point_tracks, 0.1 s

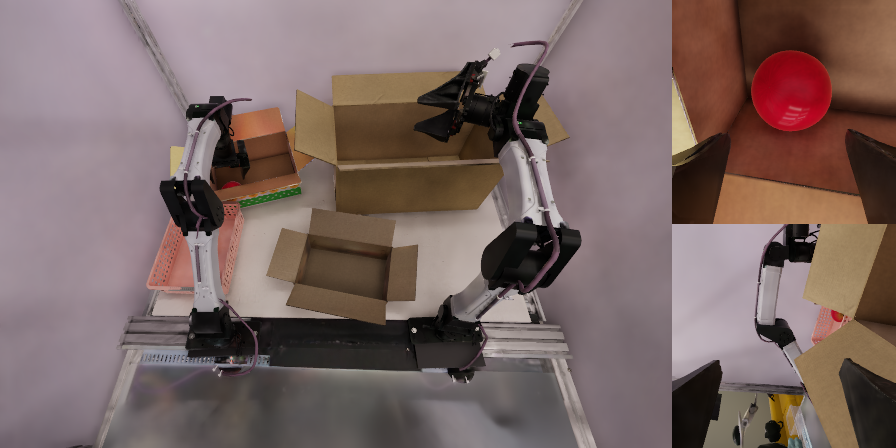R 193 -249 625, -90 -33 27, 18 27 94, 87. L -355 -161 915, -26 31 91, 92 -20 33, 86. Camera 838, -1 -50 -87
0: (478.3, 125.1, 0.593)
1: (425.2, 95.5, 0.575)
2: (419.9, 126.8, 0.676)
10: (223.3, 154.9, 0.805)
11: (244.2, 172.6, 0.932)
12: (210.0, 177.1, 0.898)

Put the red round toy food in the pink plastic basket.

0: (478.3, 125.2, 0.593)
1: (425.2, 95.6, 0.576)
2: (419.9, 126.8, 0.676)
10: (224.3, 155.9, 0.811)
11: (244.3, 174.0, 0.938)
12: (210.2, 178.2, 0.901)
